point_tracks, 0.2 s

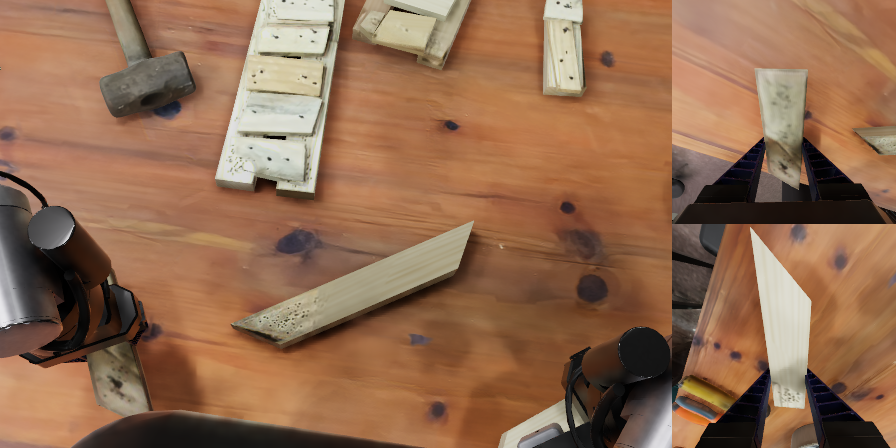R 270 203 783, 0 33 95, -46 -84 29, 45. L -254 137 810, 0 33 94, 94 -32 12, 51. Camera 863, 0 -32 -95
0: (629.0, 401.9, 0.669)
1: (603.4, 440.4, 0.773)
2: (569.8, 385.1, 0.792)
10: (72.4, 325.1, 0.697)
11: (140.0, 335.9, 0.814)
12: (77.5, 357.4, 0.806)

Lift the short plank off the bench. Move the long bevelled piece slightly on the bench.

0: (631.7, 399.9, 0.663)
1: (593.7, 418.8, 0.774)
2: (583.2, 401.7, 0.779)
10: (70.4, 322.0, 0.691)
11: (121.2, 338.4, 0.806)
12: (93.9, 347.8, 0.802)
